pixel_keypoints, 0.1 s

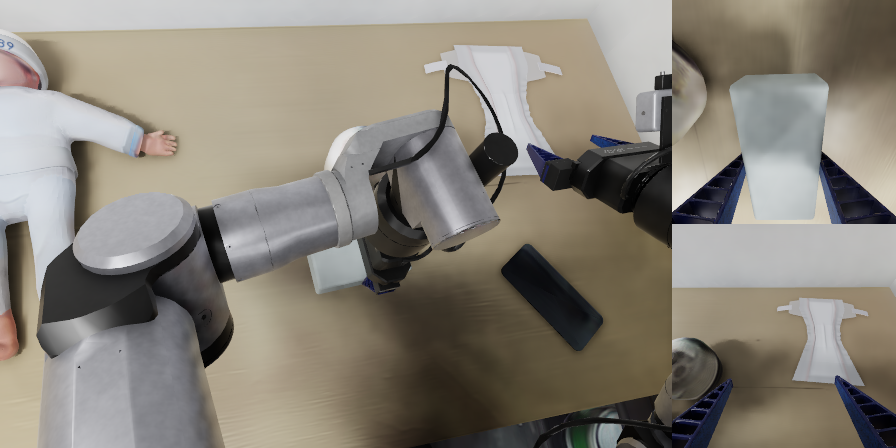R 317 -112 600, -27 -56 78, 96 -16 22, 103. L 39 56 664, -16 35 92, 25 92 -31, 66. Camera 709, 16 -34 -93

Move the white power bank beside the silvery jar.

L560515500541574510534532491
